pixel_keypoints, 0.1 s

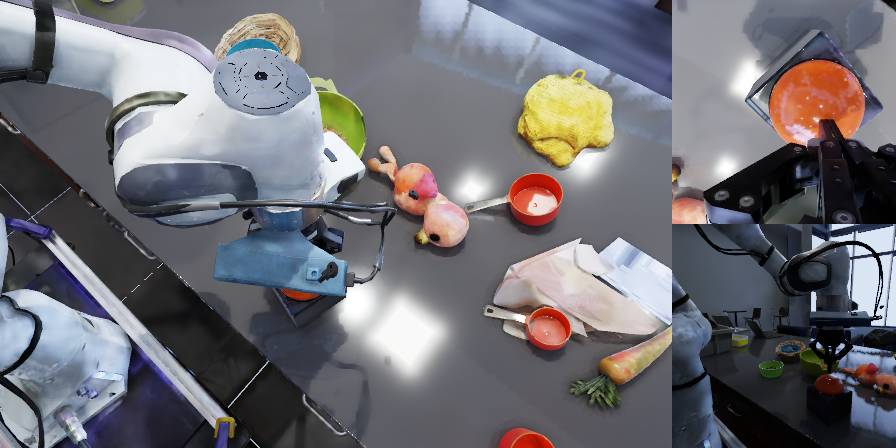R -52 48 623, 1 45 89, -99 -14 8, 0. Camera 723, -1 -45 -89

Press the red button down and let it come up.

R458499519472555516459552516
